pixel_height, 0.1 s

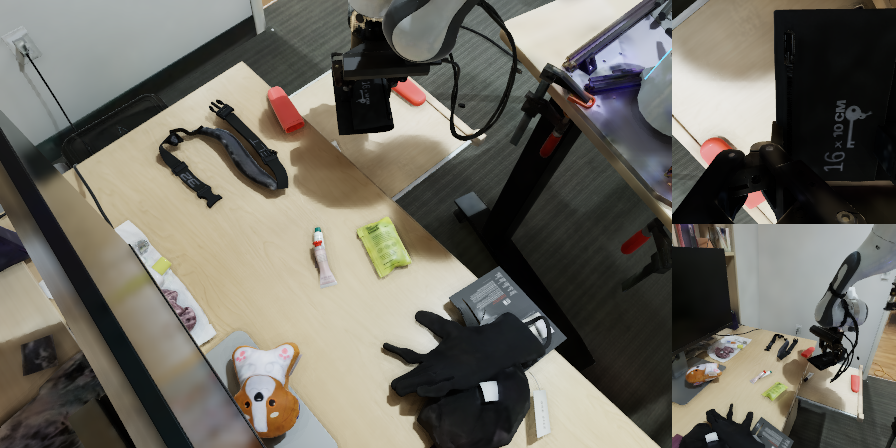R 59 767 660, -1 100 0, -100 -1 -9, 64. Camera 832, 0 89 45, 100 0 0

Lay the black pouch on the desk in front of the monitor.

R371105076499499499460
